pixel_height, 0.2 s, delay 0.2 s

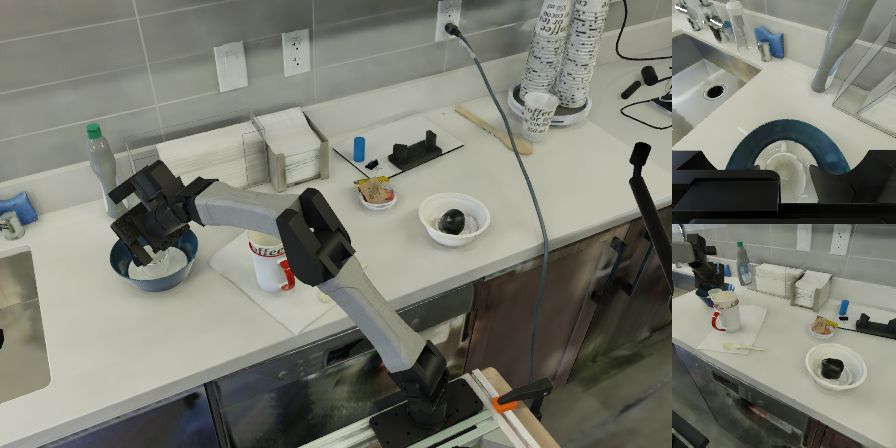R -379 858 912, -65 66 37, 50 0 87, 74. Camera 921, 0 65 76, 100 1 0

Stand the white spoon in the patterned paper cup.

R156258048498501496500
